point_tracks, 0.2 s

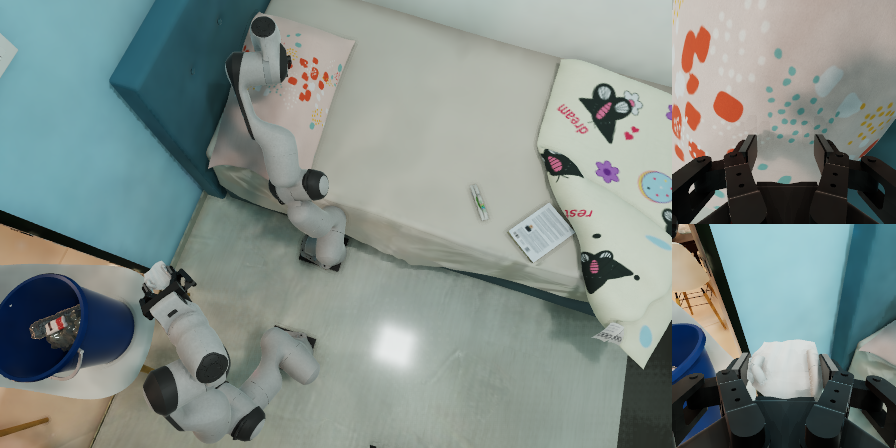R -455 142 1043, -61 -48 63, 75 -61 26, 60. L -226 -555 1478, -6 2 100, -98 20 -6, 51. Camera 1742, 0 -28 -96
0: (175.9, 307.6, 0.967)
1: (145.4, 289.3, 1.032)
2: (172.2, 269.3, 1.053)
10: (270.7, 57.7, 1.358)
11: (264.4, 73.5, 1.475)
12: (283.6, 70.1, 1.480)

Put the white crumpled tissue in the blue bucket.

0: (127.4, 329.6, 0.961)
1: (104.7, 314.6, 1.034)
2: (115.7, 301.5, 1.044)
10: (270.7, 57.8, 1.358)
11: (264.4, 73.5, 1.475)
12: (283.6, 70.1, 1.480)
